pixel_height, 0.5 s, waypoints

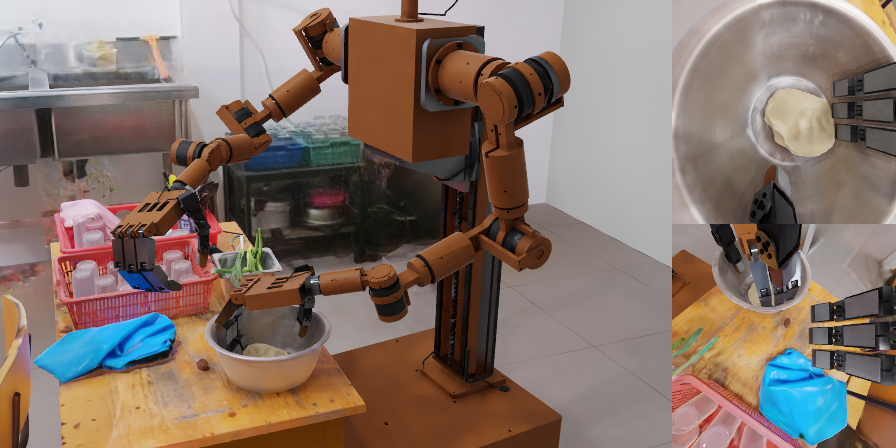R -324 688 1591, 53 83 16, 83 -55 11, 55, tips -133 -48 135, -155 -112 132, -132 -140 131, -109 -167 118. L -119 845 1573, 34 94 -2, -78 27 -56, 97, tips -133 45 139, -192 158 119, -165 186 120, -135 208 109. Base. Camera 913, 0 34 94, 100 0 0

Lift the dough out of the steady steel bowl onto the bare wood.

R194275213500500500499t500500500m500500500r500500500 L283341059503499489494t500502499i507493496m503497499r506494503 B500500500
